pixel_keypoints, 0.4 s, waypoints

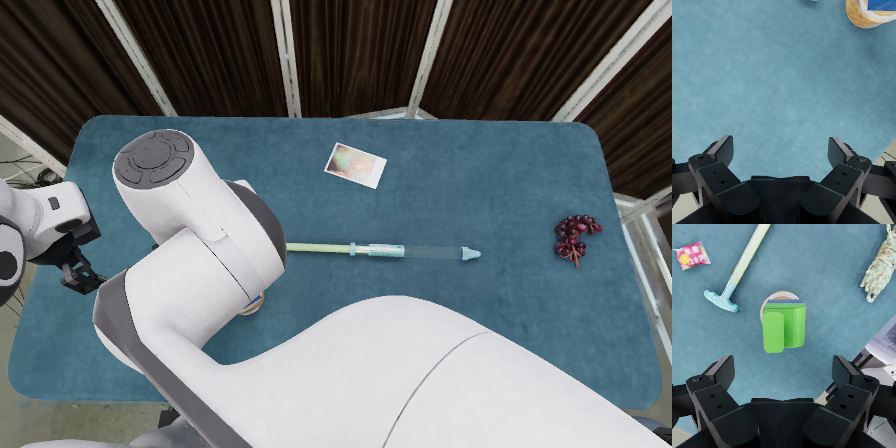R -193 75 631, -11 41 91, 53 79 -29, 84. L -438 67 690, -1 36 93, 53 79 -30, 85. Camera 864, 1 -36 -93

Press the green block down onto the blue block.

R368526502367527502396610498 L212524500267590501250523499
